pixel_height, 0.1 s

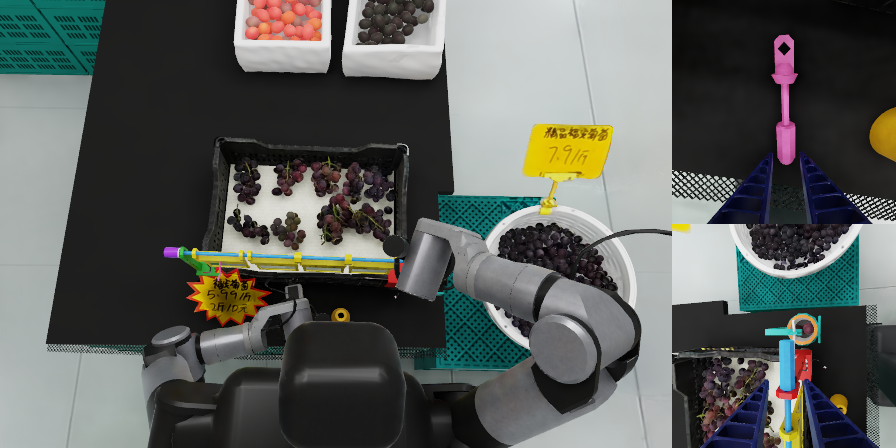R 227 1038 236, 32 93 20, -3 22 -98, 33. L -67 1371 126, -2 99 13, 98 -1 18, 26. Camera 1394, 1 96 29, 100 -2 0

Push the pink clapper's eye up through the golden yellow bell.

R435262355500500500501 L303328016500500500499
